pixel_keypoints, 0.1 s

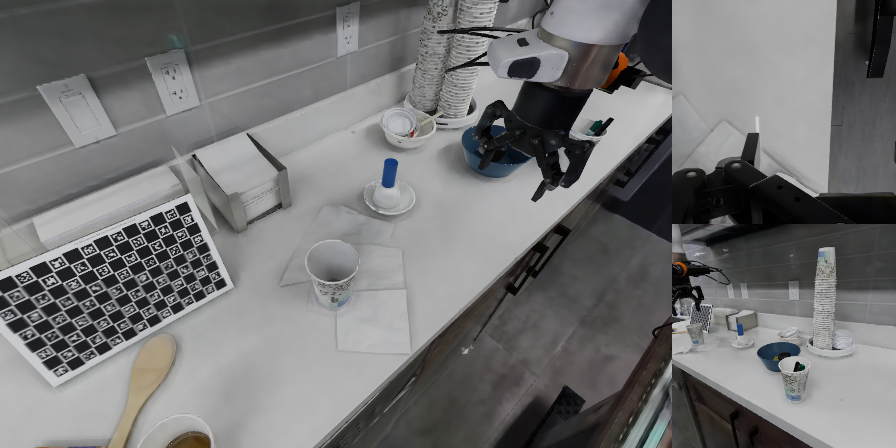R 265 -63 541, -2 68 74, 63 58 -52, 88. Camera 581, 1 -67 -74

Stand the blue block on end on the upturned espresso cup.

R731332444661416454724471454
